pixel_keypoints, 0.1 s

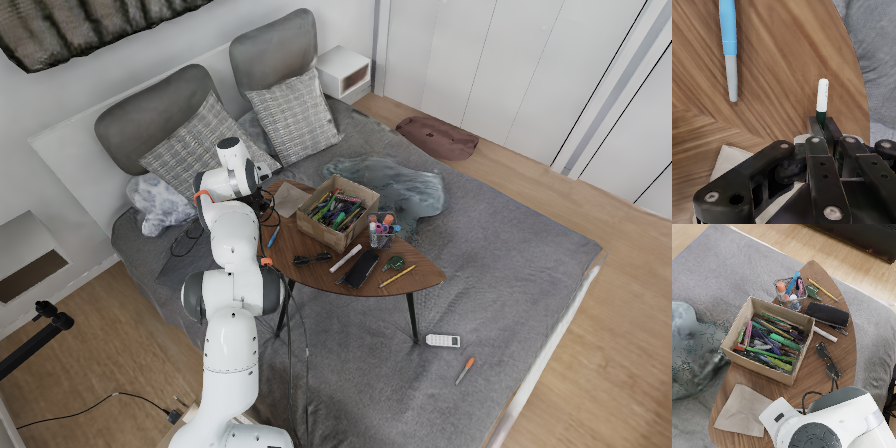R -279 -35 1399, 11 60 79, -97 -13 23, 8. Camera 1094, 0 -64 -77

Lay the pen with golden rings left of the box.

R415453509425487509421486507
